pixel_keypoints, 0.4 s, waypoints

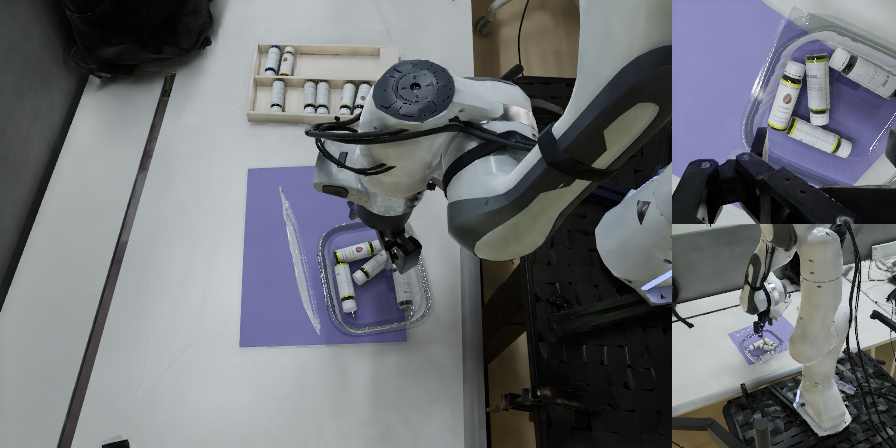R 54 23 801, -4 42 91, 55 77 -33, 81. Camera 842, 0 -46 -89

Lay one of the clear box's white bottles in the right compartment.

R555484494519494493567575500
